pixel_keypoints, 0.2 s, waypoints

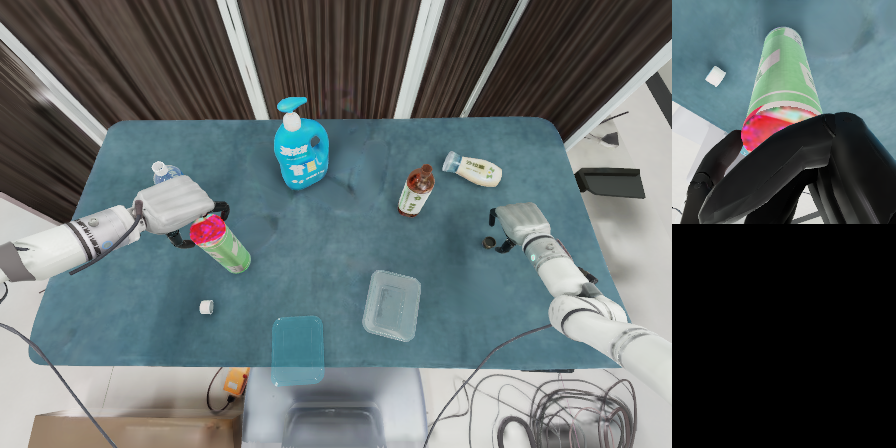R 396 30 766, -35 38 86, -1 -92 40, 57, tips -33 88 129, -47 134 143, -53 91 109, -55 90 77, -78 87 74. L -253 11 602, 23 57 79, 69 -66 28, 66, tips 13 84 132, 29 142 146, 25 93 80, 41 90 71, 60 84 65. Camera 766, 0 -41 -91

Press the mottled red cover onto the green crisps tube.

R701491511660539512654501508t500499501 L332450506386493500357529507t500499500i500500500
